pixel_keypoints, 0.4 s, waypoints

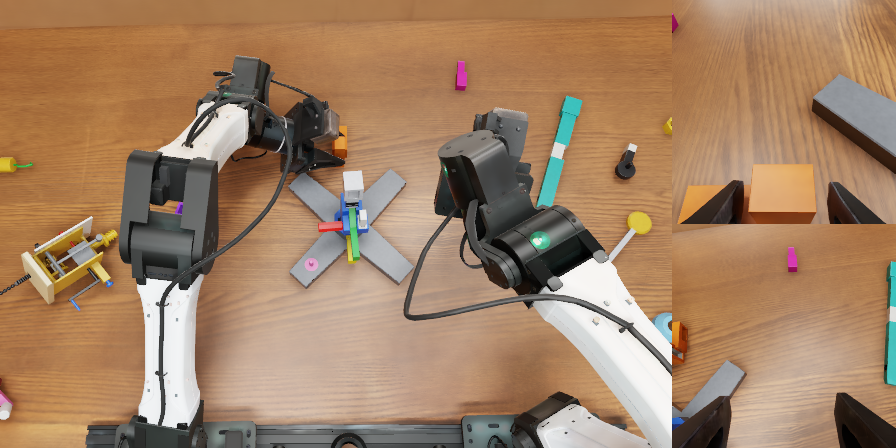R 179 -73 741, 8 -44 89, 99 14 -1, 55. L 2 -125 963, 86 16 48, 0 95 -31, 43. Camera 913, 0 -34 -94

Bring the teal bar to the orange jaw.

R696447542648396541706412539 L417358482484411482484355485
